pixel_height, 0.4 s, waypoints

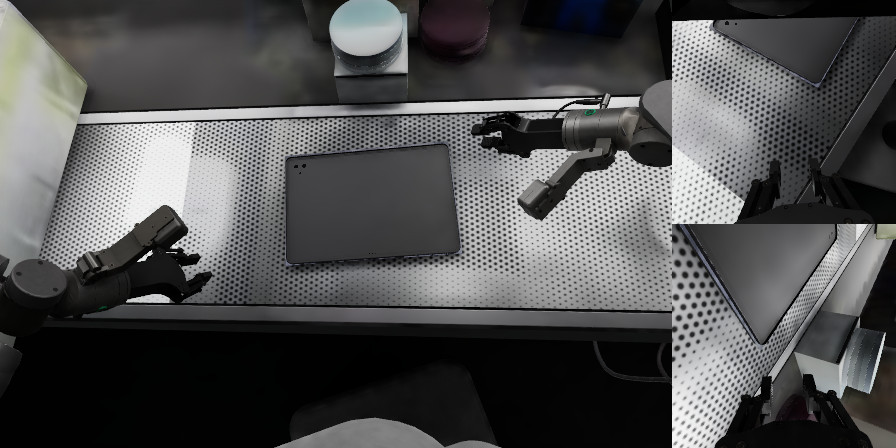R 149 779 420, -75 57 33, -53 -82 23, 29. L -303 763 210, 46 82 34, 60 0 -80, 29. Camera 868, -11 94 34, 99 12 0

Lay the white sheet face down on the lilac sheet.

R485138088499500499501 L199268105500500500501
